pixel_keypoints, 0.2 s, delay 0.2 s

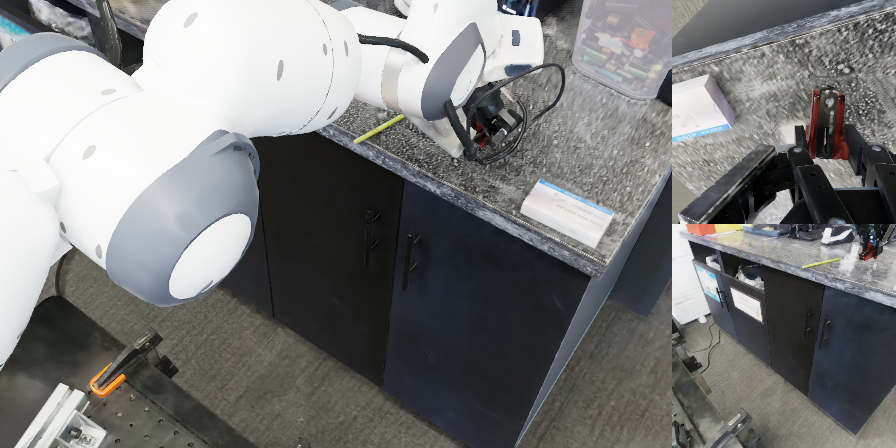R 206 -129 1062, 28 40 87, -62 -61 49, 30. Camera 822, 0 -62 -78

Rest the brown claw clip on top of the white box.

R681318477697405479688391468
